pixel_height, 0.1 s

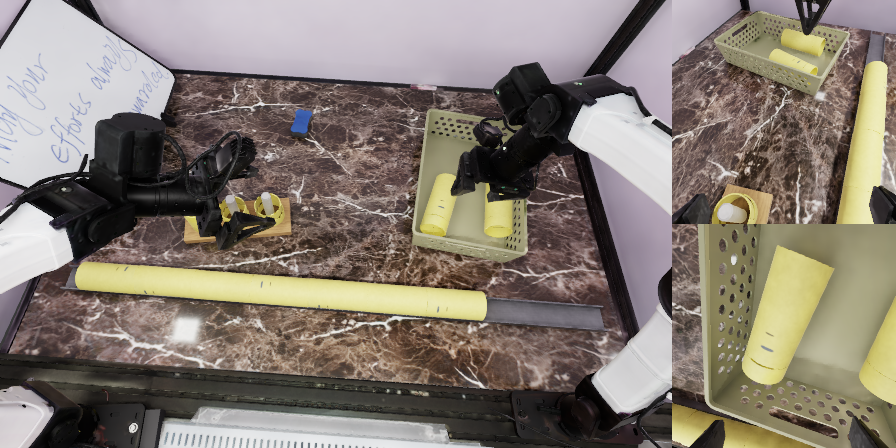R 260 593 370, -23 97 5, 97 23 -1, 70. L -108 512 308, 82 49 29, 34 -2 -94, 91. Camera 724, 2 89 46, 100 -2 0

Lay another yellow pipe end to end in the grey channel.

R478180141496523501501 L259194220502500498501
